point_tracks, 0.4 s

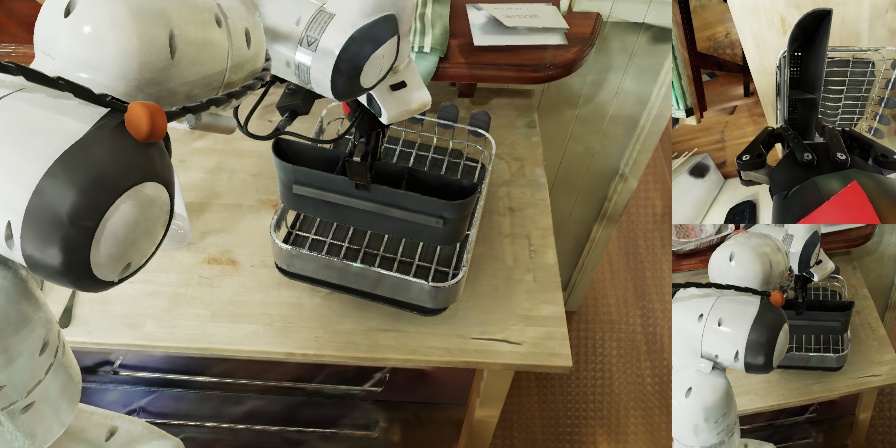R 46 -74 1047, 0 63 78, 30 -74 60, 50. Camera 1050, 0 -62 -78
0: (371.5, 108.7, 0.953)
1: (361.4, 189.7, 1.026)
2: (374.9, 155.1, 1.068)

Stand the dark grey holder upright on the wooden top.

0: (359.1, 99.3, 0.965)
1: (355.5, 170.3, 1.049)
2: (358.6, 155.7, 1.067)
